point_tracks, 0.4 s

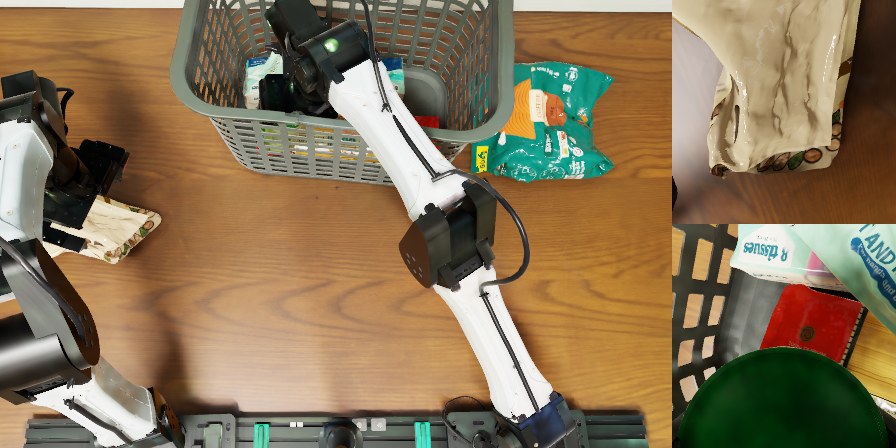R -83 -166 885, -39 15 91, 91 -9 40, 66. L -346 -20 834, -3 34 94, 32 -89 33, 107. Camera 902, 3 -33 -94
0: (309.2, 88.4, 0.776)
1: (255.4, 116.9, 0.868)
2: (308.6, 116.0, 0.903)
10: (63.0, 175.6, 0.721)
11: (117.1, 172.8, 0.855)
12: (77.4, 250.0, 0.813)

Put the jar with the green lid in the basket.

0: (308.3, 88.7, 0.779)
1: (265.9, 118.3, 0.877)
2: (297.9, 117.8, 0.898)
10: (64.5, 176.1, 0.724)
11: (118.7, 173.4, 0.858)
12: (78.5, 250.5, 0.815)
